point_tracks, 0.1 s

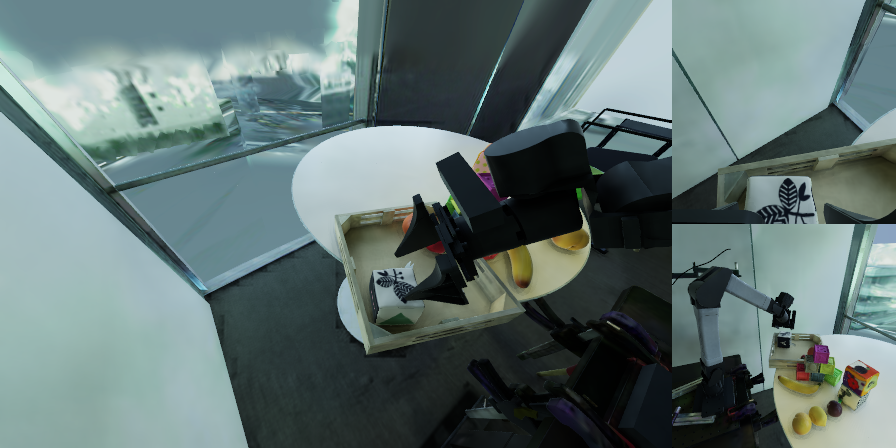R 114 79 337, -83 38 41, 0 -73 68, 74. Camera 423, 0 -69 -72
0: (492.0, 248.4, 0.288)
1: (414.6, 302.3, 0.305)
2: (401.0, 249.5, 0.369)

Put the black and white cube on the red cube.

0: (485.4, 252.5, 0.298)
1: (411.9, 306.1, 0.314)
2: (398.5, 254.5, 0.380)
